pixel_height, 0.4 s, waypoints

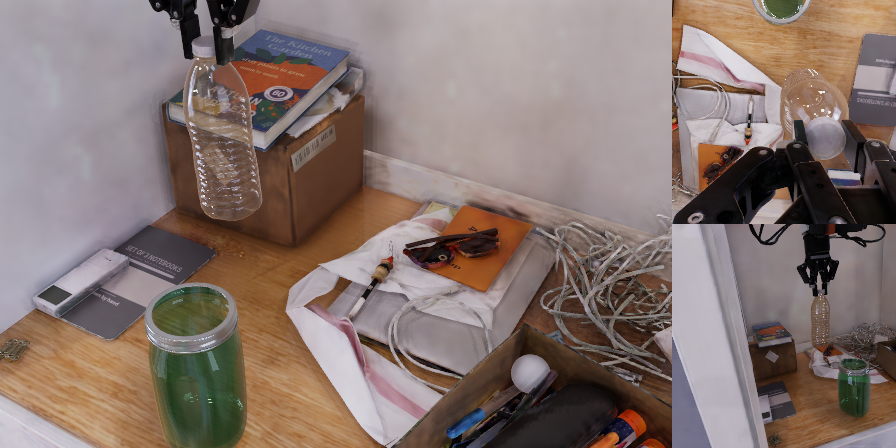R -119 278 697, 2 100 1, -91 1 42, 31. Camera 666, 0 57 83, 100 0 0

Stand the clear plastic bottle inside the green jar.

R140128377499501502470
